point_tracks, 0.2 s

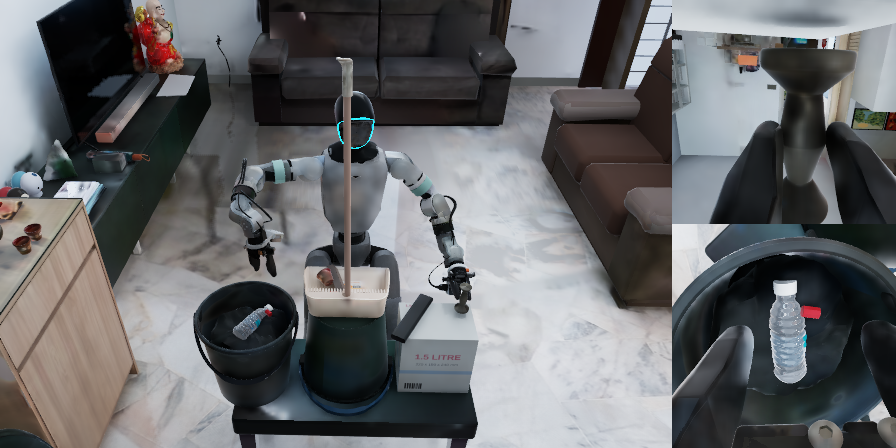R -212 138 1644, 14 86 49, 81 19 -56, 55. L 381 219 1673, 0 71 -71, 100 3 3, 25. Camera 1900, 0 -82 -58
0: (255.8, 236.3, 1.586)
1: (254.9, 267.8, 1.665)
2: (273.6, 273.9, 1.623)
10: (456.7, 266.2, 1.758)
11: (470.3, 296.9, 1.674)
12: (455.3, 296.4, 1.673)

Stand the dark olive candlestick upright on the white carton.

0: (255.8, 236.3, 1.586)
1: (254.9, 267.8, 1.666)
2: (273.8, 273.9, 1.623)
10: (457.3, 267.4, 1.768)
11: (465.7, 298.4, 1.686)
12: (459.1, 298.3, 1.686)
